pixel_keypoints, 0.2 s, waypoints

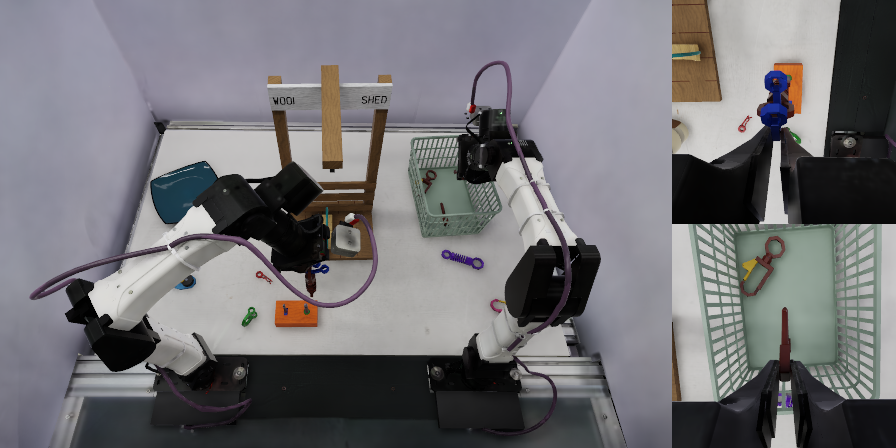R 305 -122 953, -2 -14 99, 100 -1 1, 8. L -60 79 750, 46 44 77, 2 86 -51, 6. Camera 956, 1 -51 -86

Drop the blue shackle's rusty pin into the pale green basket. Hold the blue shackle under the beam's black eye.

R645426498622424498630424498 L430523500468570502469555498
